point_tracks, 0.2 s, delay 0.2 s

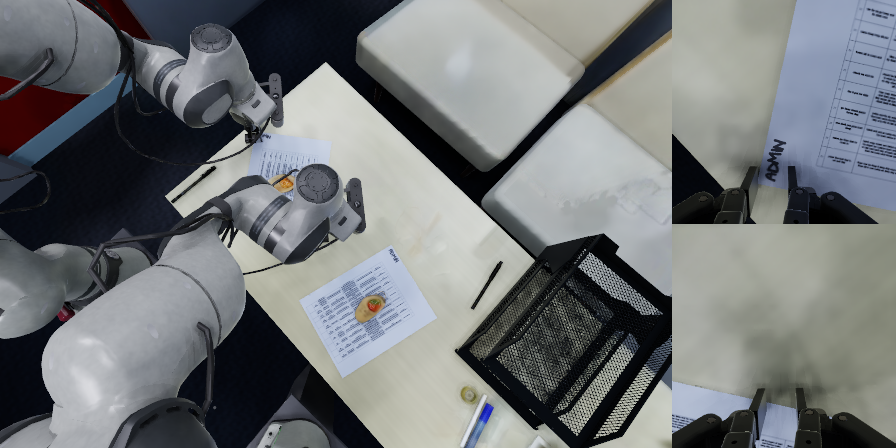R -37 -9 854, -1 17 98, 9 98 -17, 28. L -218 -251 901, 1 22 98, 8 97 -22, 29. Camera 852, 0 -19 -98
0: (320.2, 211.1, 0.736)
1: (321.1, 211.9, 0.858)
2: (322.5, 229.7, 0.850)
10: (245.8, 109.6, 0.783)
11: (258.1, 141.9, 0.895)
12: (257.5, 125.9, 0.906)

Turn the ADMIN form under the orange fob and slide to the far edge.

0: (330.3, 202.7, 0.742)
1: (328.6, 204.8, 0.864)
2: (333.3, 221.9, 0.856)
10: (238.2, 117.2, 0.782)
11: (253.0, 148.4, 0.893)
12: (249.5, 133.0, 0.904)
